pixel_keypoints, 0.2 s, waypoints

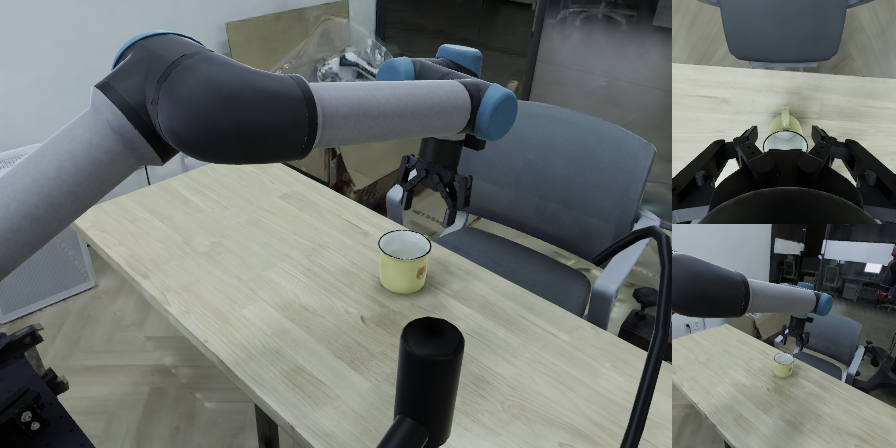R 169 -17 1088, -13 90 41, 74 36 -57, 85. Camera 689, 0 -84 -54

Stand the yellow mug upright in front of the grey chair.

R602384486567461493617492490
